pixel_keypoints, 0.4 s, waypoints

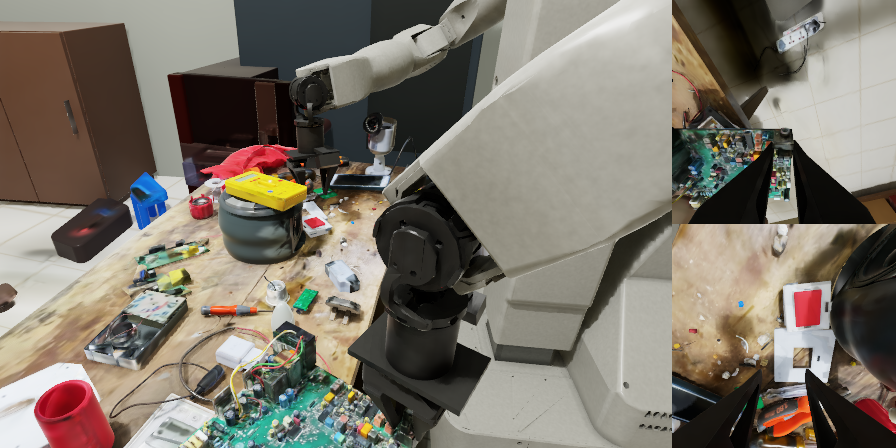R -48 -72 935, 5 92 39, -91 19 -36, 50. L 70 188 405, 0 87 48, 80 29 -53, 22. Camera 451, 0 -87 -49

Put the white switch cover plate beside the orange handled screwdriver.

R475371500495447501462456499 L585653500582803515564787486
